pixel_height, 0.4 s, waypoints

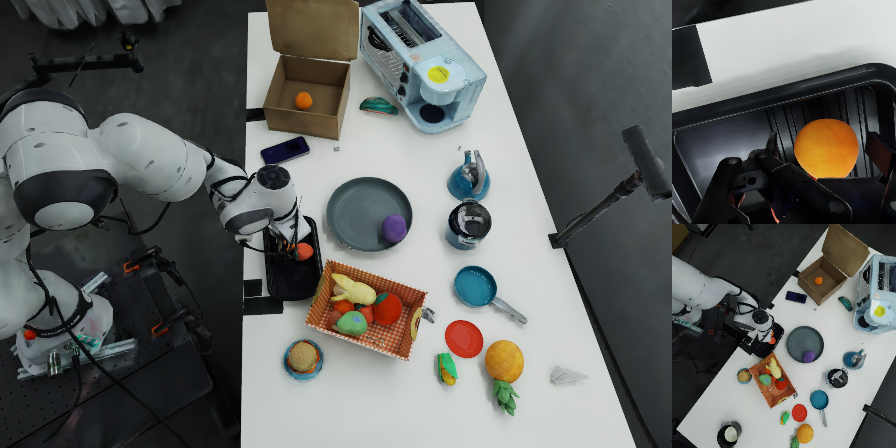R -136 1102 514, -2 100 1, 8 0 100, 84. Camera 1122, 1 89 46, 100 -1 0

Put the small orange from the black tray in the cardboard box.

R287243020499499498501
